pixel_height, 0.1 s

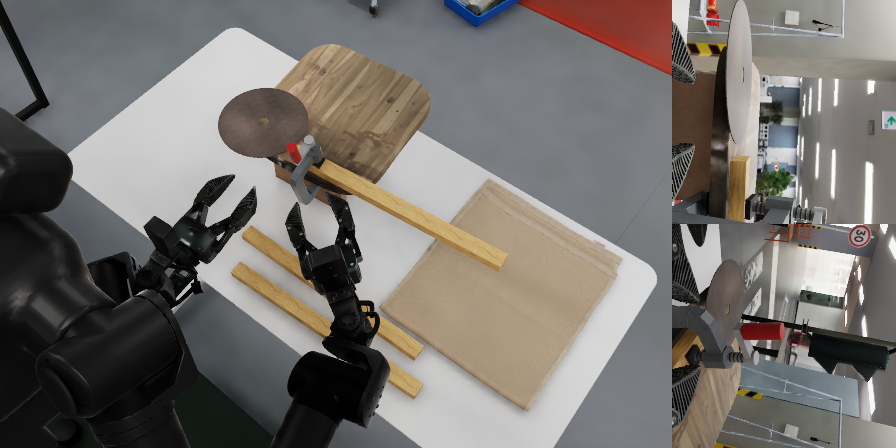R -48 995 690, -26 2 97, 95 -19 26, 49. L -187 1093 799, 57 -12 81, 82 -4 -58, 48. Camera 1270, -1 84 54, 100 1 0

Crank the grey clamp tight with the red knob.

R309196283501493498499 L266202183505501500499
